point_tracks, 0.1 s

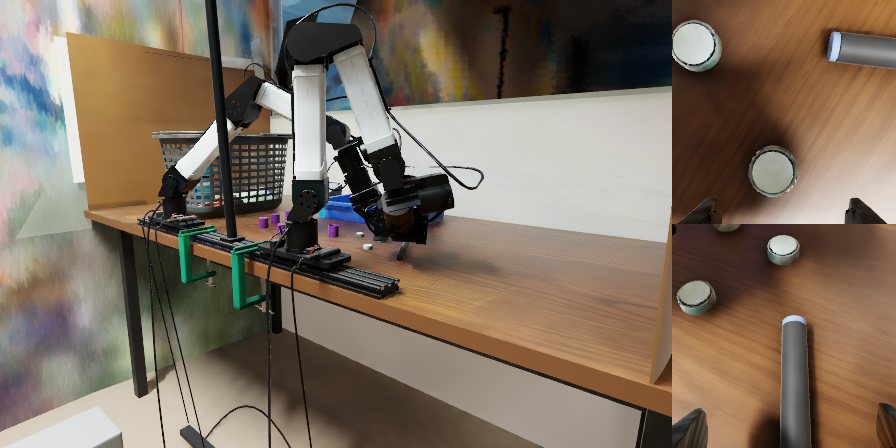R 149 28 891, 22 36 91, 97 6 -25, 62. L 103 -4 990, 41 91 10, -18 19 -96, 44. Camera 242, 0 -98 -20
0: (398.4, 216.3, 0.782)
1: (384.2, 235.0, 0.901)
2: (420.8, 237.5, 0.880)
10: (357.5, 178.6, 0.978)
11: (375.9, 225.0, 0.959)
12: (378.1, 220.3, 1.021)

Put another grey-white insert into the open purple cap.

0: (398.4, 216.3, 0.782)
1: (384.1, 235.0, 0.901)
2: (420.9, 237.5, 0.880)
10: (359.1, 180.9, 0.981)
11: (377.6, 227.2, 0.962)
12: (379.6, 222.3, 1.024)
